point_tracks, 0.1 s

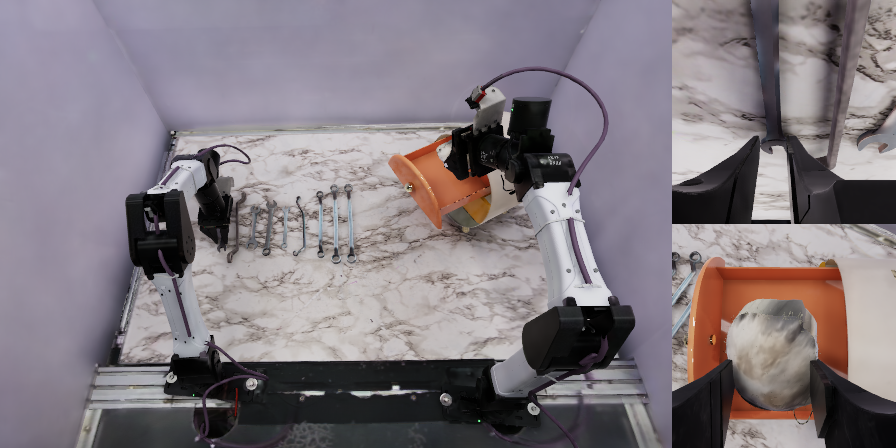R 257 -141 848, -38 -37 85, 88 -41 22, 54. L -306 36 1086, 2 54 84, 100 -4 0, 23. Camera 954, -3 -52 -85
0: (501.8, 171.0, 0.746)
1: (445.2, 163.0, 0.840)
2: (474.1, 149.7, 0.856)
10: (208.4, 212.1, 0.985)
11: (229.3, 237.2, 1.086)
12: (213.3, 237.9, 1.086)

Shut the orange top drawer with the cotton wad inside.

0: (487.7, 176.1, 0.793)
1: (438.6, 174.5, 0.895)
2: (464.0, 162.9, 0.909)
10: (207.9, 200.7, 0.930)
11: (231.7, 225.4, 1.034)
12: (215.1, 225.8, 1.036)
